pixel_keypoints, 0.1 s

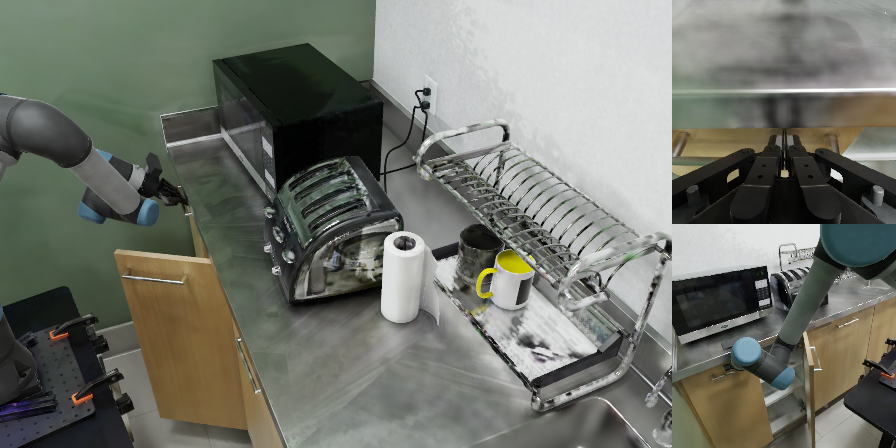R -460 -72 1889, 71 34 62, 38 56 -74, 1. Camera 1009, 0 -80 -60

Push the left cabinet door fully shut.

R316441500351463498352466502
